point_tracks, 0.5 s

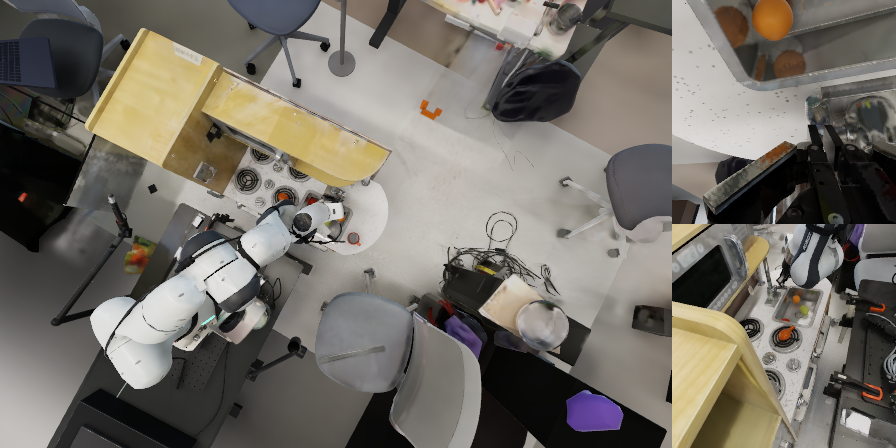R 18 -102 1217, 38 -27 88, -74 -66 11, 10. Camera 1275, 0 -8 -100
0: (329.3, 207.2, 1.111)
1: (342.4, 203.7, 1.215)
2: (337.4, 199.4, 1.218)

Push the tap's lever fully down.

0: (328.7, 209.4, 1.124)
1: (341.8, 205.2, 1.228)
2: (337.0, 200.9, 1.231)
